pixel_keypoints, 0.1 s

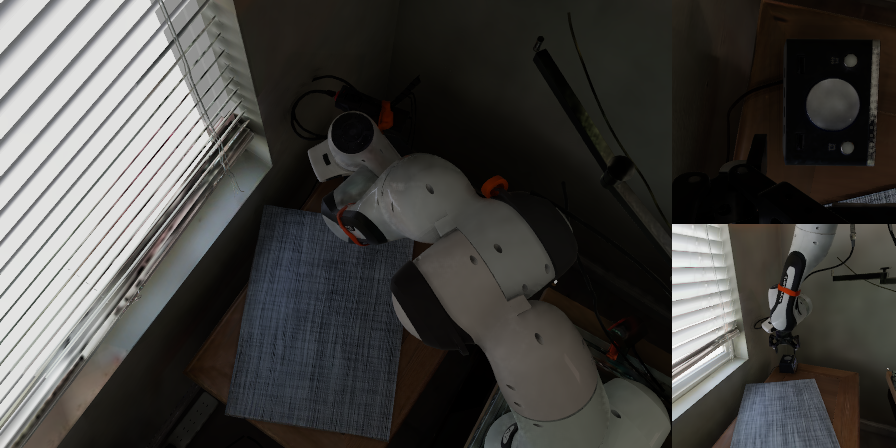R 56 -123 1455, 10 5 99, 92 38 -11, 87. Camera 1474, 0 -28 -96

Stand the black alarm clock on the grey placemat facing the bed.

R524396522505396520551425520
